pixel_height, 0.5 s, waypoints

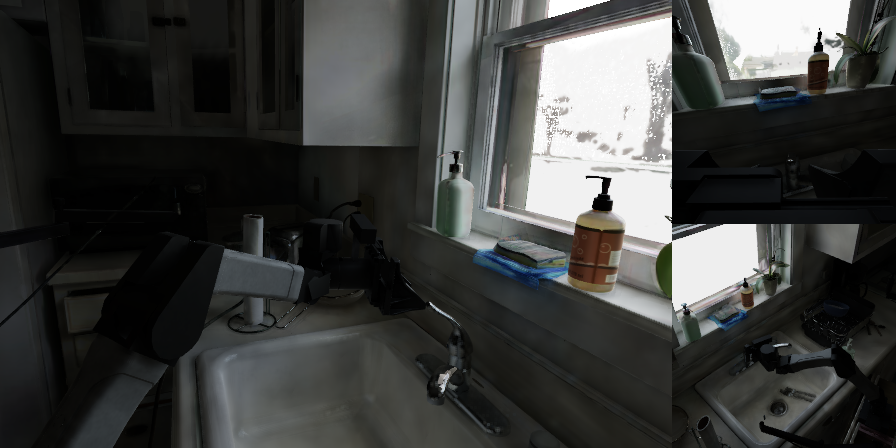R 149 296 703, 98 5 17, 17 7 -98, 74. Camera 503, 1 23 97, 100 -3 0

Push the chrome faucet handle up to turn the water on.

R431317167491505506501
